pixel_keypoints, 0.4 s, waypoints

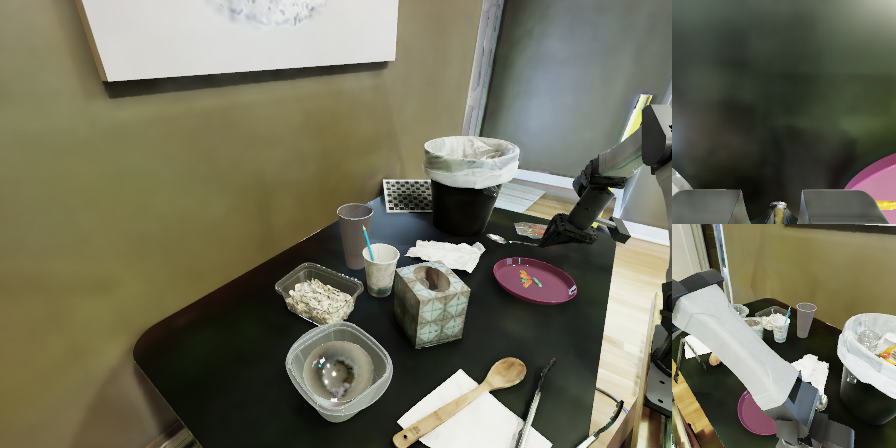R 594 54 933, -16 80 57, -42 47 -78, 8. Camera 546, -3 -89 -46

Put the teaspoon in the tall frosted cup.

R718445446692493462695500469
